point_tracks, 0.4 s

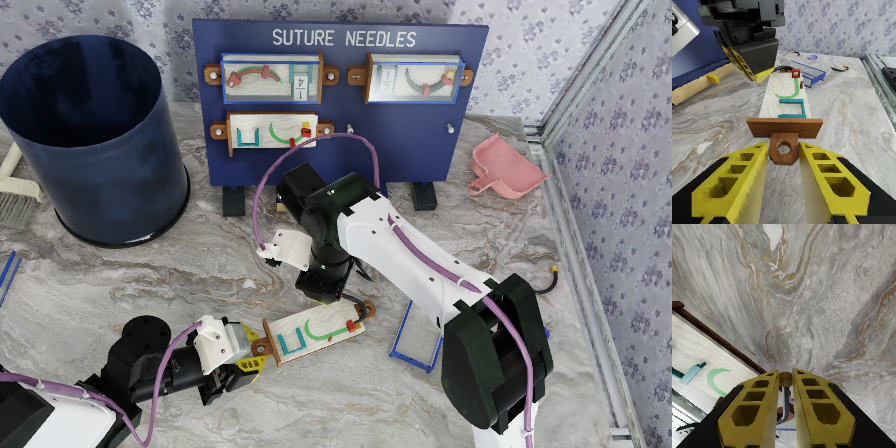R -19 100 838, -11 50 86, 33 -80 51, 11. L -121 188 790, 82 -10 57, 40 80 -44, 28. Camera 841, 11 -51 -85
0: (331.4, 252.3, 0.735)
1: (320.5, 295.7, 0.830)
2: (327.3, 278.7, 0.846)
10: (175.3, 370.8, 0.721)
11: (260.5, 365.0, 0.779)
12: (249.7, 335.8, 0.800)

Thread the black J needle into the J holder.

0: (331.3, 254.0, 0.734)
1: (322.0, 294.5, 0.831)
2: (326.4, 283.7, 0.841)
10: (175.3, 370.8, 0.721)
11: (258.8, 360.5, 0.782)
12: (251.1, 339.7, 0.797)
